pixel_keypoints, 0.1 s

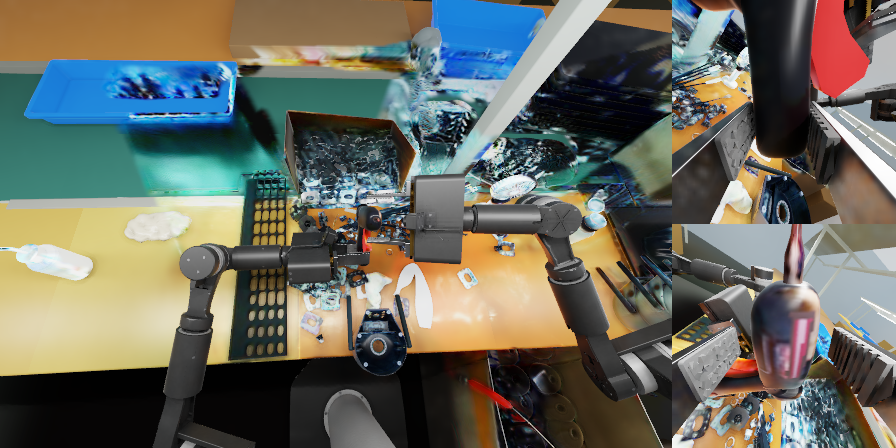R 67 -10 478, -98 -1 19, -2 -99 -13, 70. L 51 59 552, 100 -3 7, 8 37 -93, 34. Camera 735, 6 -39 -92

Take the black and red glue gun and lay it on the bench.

R616493498544532497544451497 L466547500526547529524540473
